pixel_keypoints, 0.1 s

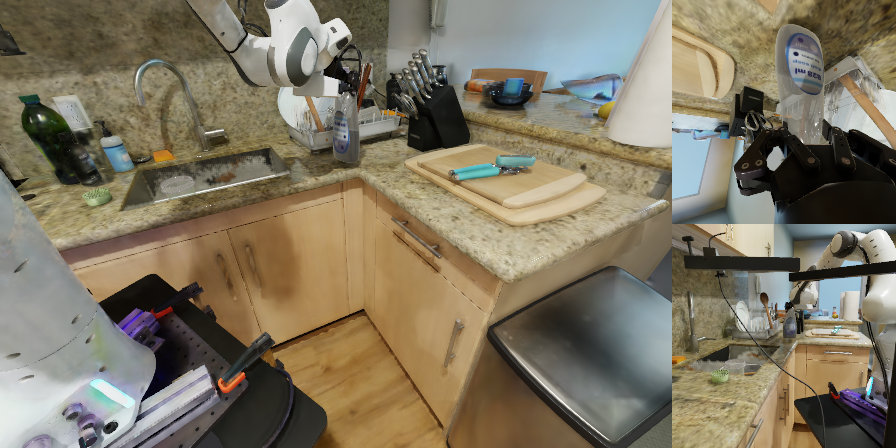R 29 -398 846, 40 14 90, -87 -24 43, 58. Camera 513, -6 -84 -55

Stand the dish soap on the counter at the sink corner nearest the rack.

R478261467502300484490300463
